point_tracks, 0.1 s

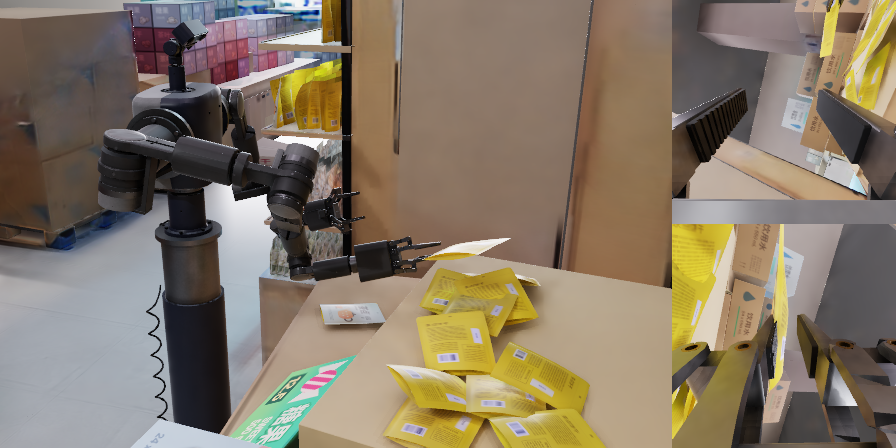R 239 62 1657, 97 -18 -13, -18 -98 1, 19. L 68 -53 2009, 76 -16 -63, 22 98 1, 65. Camera 988, 0 -94 -34
0: (386.5, 258.8, 1.672)
1: (437.2, 257.8, 1.657)
2: (434.2, 242.0, 1.657)
10: (328.1, 212.8, 2.084)
11: (362.4, 219.8, 2.010)
12: (356.1, 191.5, 2.009)

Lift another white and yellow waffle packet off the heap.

0: (396.3, 243.0, 1.680)
1: (444.4, 229.6, 1.677)
2: (438.4, 217.4, 1.687)
10: (328.1, 212.7, 2.084)
11: (362.4, 220.0, 2.010)
12: (356.1, 191.3, 2.009)
